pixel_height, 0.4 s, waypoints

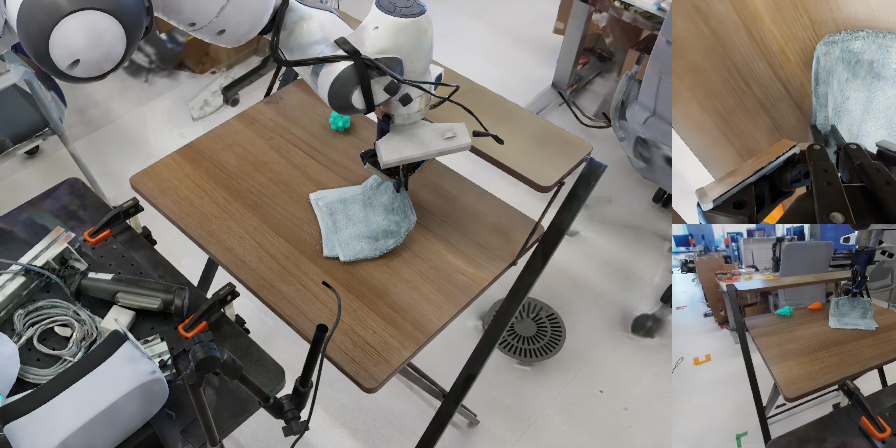R 104 840 854, 6 100 4, -97 7 -24, 9. Camera 930, 0 74 67, 100 1 0

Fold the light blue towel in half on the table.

R359170140501507482491
